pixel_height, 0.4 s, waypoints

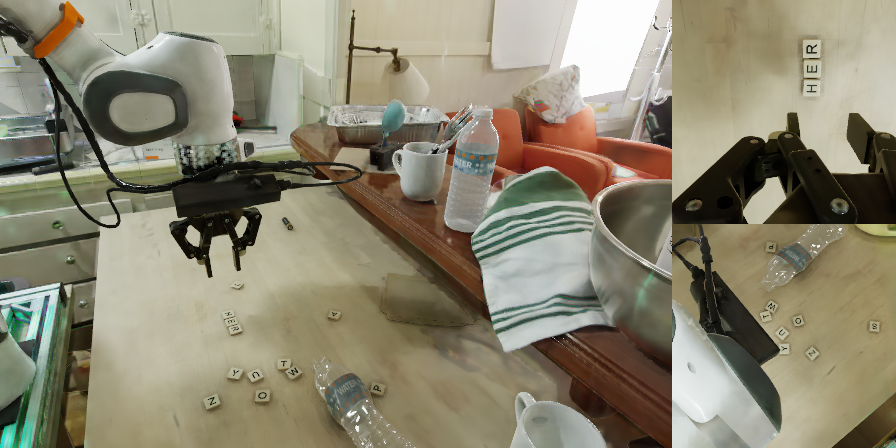R -175 371 555, 2 100 1, -90 2 -43, 42. Camera 474, 1 46 89, 100 -3 0

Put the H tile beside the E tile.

R223263109498498502499
